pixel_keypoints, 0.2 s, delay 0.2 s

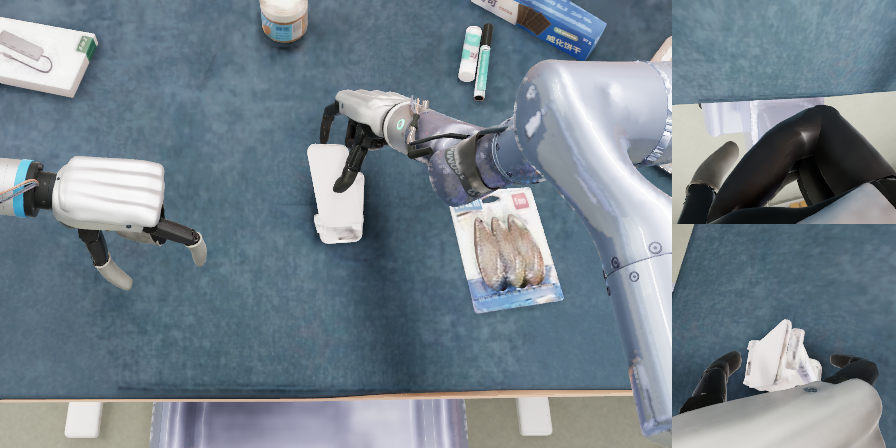R -2 -80 913, -47 66 59, -21 -73 65, 86, tips 15 80 130, 8 148 142, -6 83 88, -24 75 84, -40 78 72. L -192 47 752, 31 76 57, 95 -29 -13, 75, tips -17 80 132, -8 141 145, 6 79 94, 21 77 75, 36 81 62. Camera 870, 4 -43 -90

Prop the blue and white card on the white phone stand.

R574275459547438468516338473t500496503i501505499 L270434500368545500284584501t500500500i500499500
